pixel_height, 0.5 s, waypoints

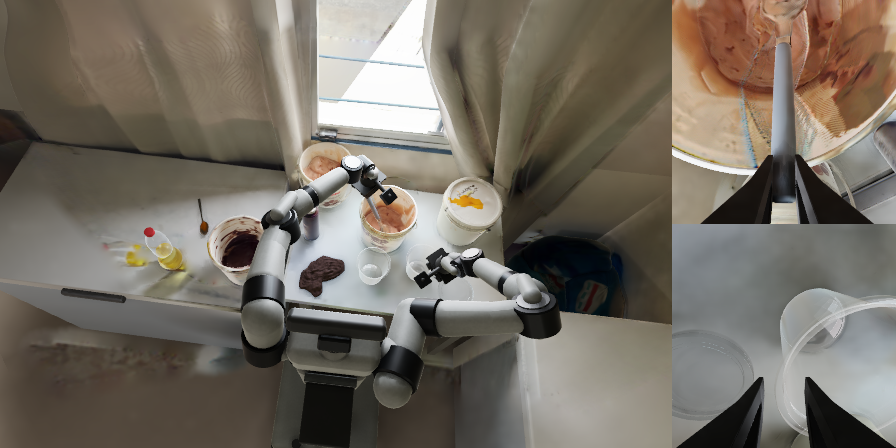R 358 1230 461, -10 99 12, -55 -16 82, 26. L 137 1138 704, 6 100 0, -74 5 -68, 13. Camera 1346, 2 89 46, 100 -2 0

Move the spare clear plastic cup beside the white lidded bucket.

R433273105500499499494 L368194210500500500487
